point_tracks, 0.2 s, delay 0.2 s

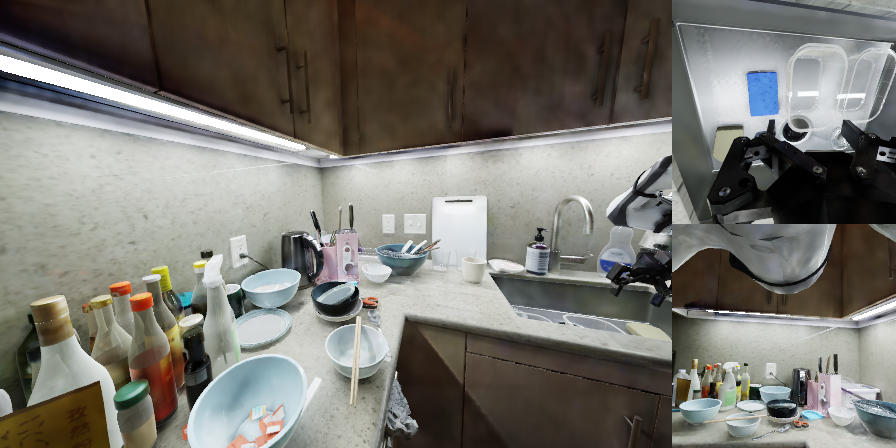R 927 238 659, -14 95 26, -92 -23 33, 88. Camera 572, -5 -99 -15
0: (653.8, 265.7, 0.628)
1: (657.9, 306.6, 0.641)
2: (609.9, 294.6, 0.677)

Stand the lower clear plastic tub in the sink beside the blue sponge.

0: (659.0, 255.5, 0.613)
1: (665.9, 298.5, 0.621)
2: (615.0, 286.5, 0.660)
